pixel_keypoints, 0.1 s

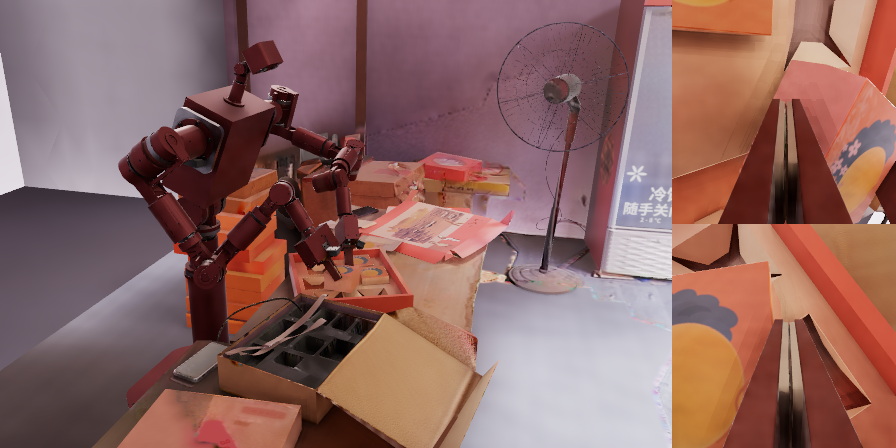R 1 148 1752, 52 85 10, -40 35 -85, 0. L 41 127 1848, 8 96 -26, 19 -27 -94, 0. Camera 846, 0 -94 -34

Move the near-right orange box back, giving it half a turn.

R479524499503575500500579500 L510506500
